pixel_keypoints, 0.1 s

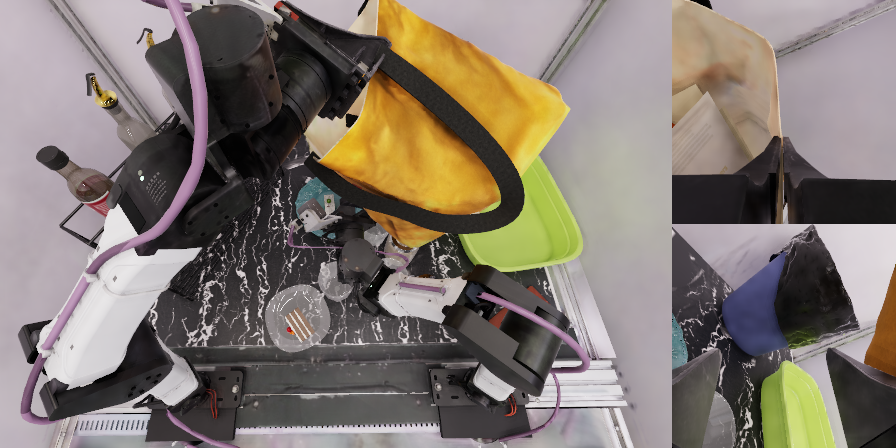R 52 -69 672, -5 -93 36, 51 -33 -79, 85. L 42 -192 334, 47 -81 35, 35 -19 -92, 3. Camera 780, -2 -43 -90

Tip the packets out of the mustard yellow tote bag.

R535522476516453473548423459 L482352493543222488535241477
